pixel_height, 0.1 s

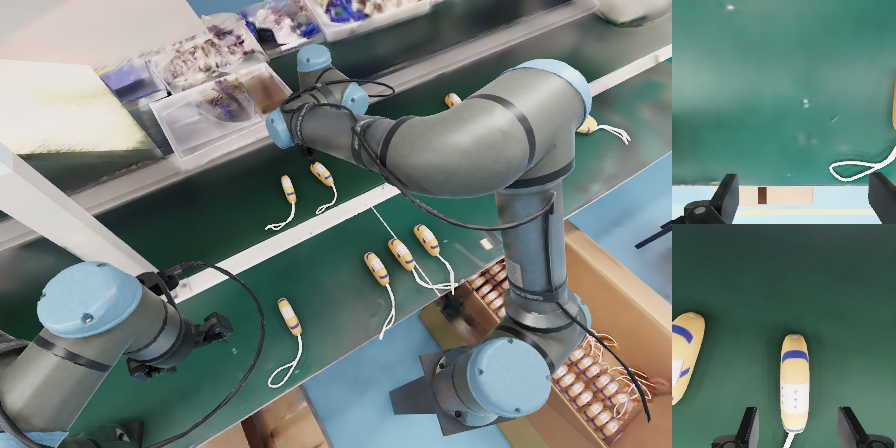R -49 745 676, 0 100 0, 74 0 67, 55. L -245 621 96, 0 100 0, 86 0 51, 88. Camera 822, 0 86 51, 100 0 0

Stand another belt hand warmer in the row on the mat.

R320158069500500500501 L199353200500500500499
